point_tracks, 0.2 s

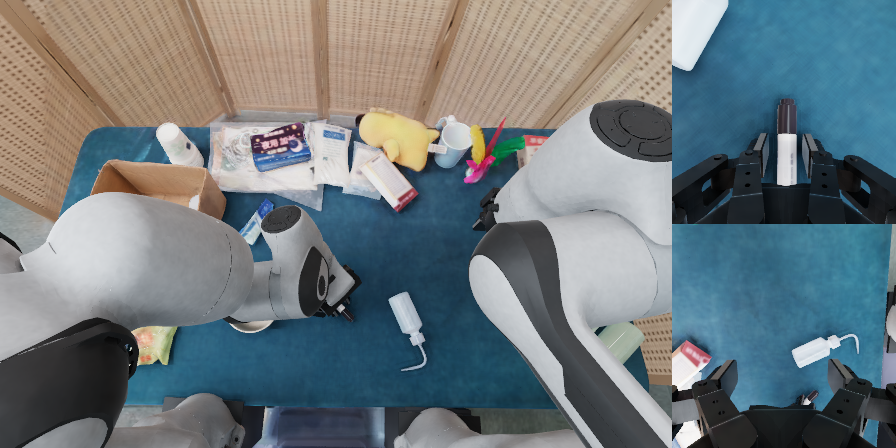R 237 44 584, 1 36 93, -7 93 -36, 76. L 6 184 828, 29 59 75, -71 66 -25, 31. Camera 861, 0 -36 -93
0: (516.2, 224.6, 0.472)
1: (480.2, 223.6, 0.601)
2: (485.0, 280.8, 0.566)
10: (322.0, 279.5, 0.738)
11: (330.8, 312.4, 0.822)
12: (346.3, 296.6, 0.835)

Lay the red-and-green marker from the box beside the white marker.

0: (516.3, 224.4, 0.472)
1: (480.3, 223.7, 0.601)
2: (485.1, 280.8, 0.566)
10: (320.7, 272.9, 0.689)
11: (330.1, 308.8, 0.773)
12: (346.5, 292.0, 0.786)
